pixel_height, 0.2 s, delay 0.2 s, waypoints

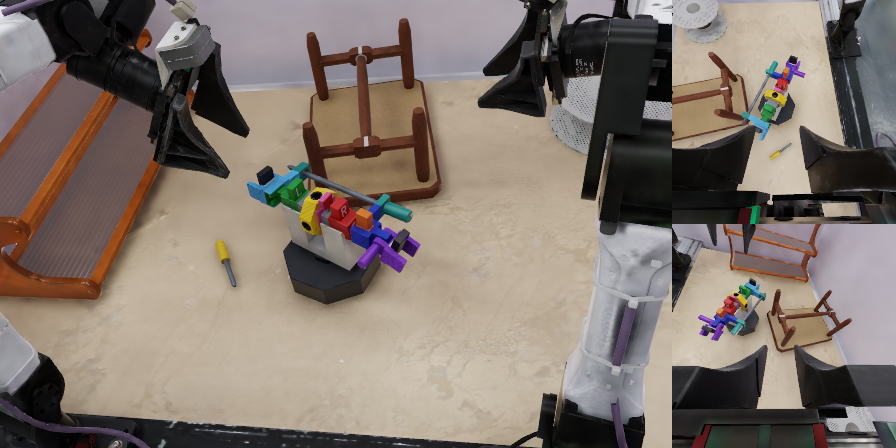R 114 449 623, -92 20 33, 28 -25 93, 42. L -201 458 577, 83 53 -19, -22 1 -97, 71. Camera 701, -12 73 68, 99 16 0

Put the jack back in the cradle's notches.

R489082252500500500501 L212137248503475500499
